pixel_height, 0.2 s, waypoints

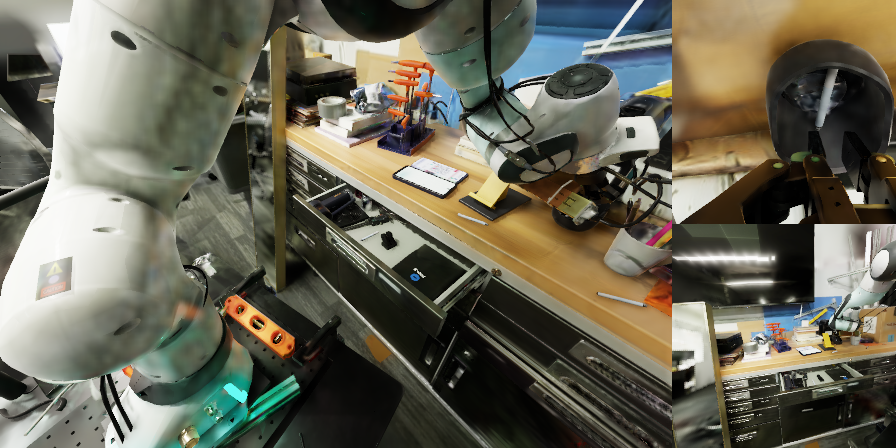R 530 358 494, 60 76 24, -37 -1 93, 16. Camera 429, -2 65 76, 100 3 0

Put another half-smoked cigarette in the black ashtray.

R570191108499500501520
